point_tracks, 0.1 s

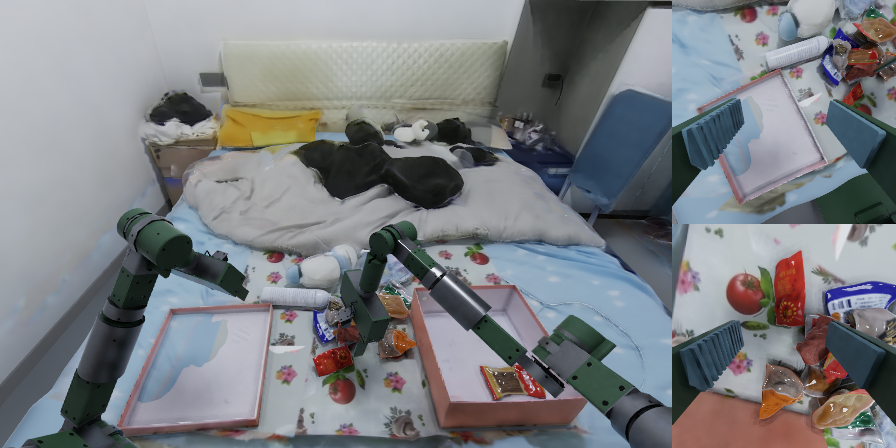R 40 275 779, -18 84 52, -34 -55 76, 76. L -239 142 705, 17 49 85, 92 23 -31, 77. Base. Camera 786, 0 -81 -59
0: (363.3, 302.1, 0.716)
1: (360.4, 354.0, 0.742)
2: (345.3, 321.7, 0.815)
10: (198.4, 268.2, 0.603)
11: (245.7, 295.2, 0.690)
12: (209.8, 282.2, 0.720)
base: (0.000, 0.000, 0.000)

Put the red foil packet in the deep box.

0: (346.1, 319.3, 0.732)
1: (344.8, 369.0, 0.760)
2: (330.4, 336.6, 0.831)
10: (198.3, 268.2, 0.603)
11: (245.5, 295.1, 0.690)
12: (209.9, 282.2, 0.720)
base: (0.000, 0.000, 0.002)
